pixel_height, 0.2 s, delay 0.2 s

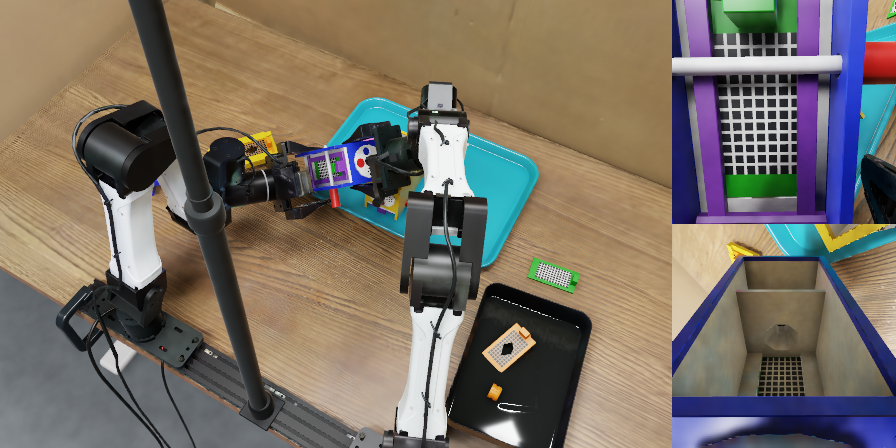R 22 893 731, -74 60 31, 18 61 -77, 70. L -35 942 746, 93 16 33, 17 61 -77, 89. Camera 1067, -1 83 56, 100 1 0

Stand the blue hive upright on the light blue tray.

R354163179501500500458 L297177138501500499501
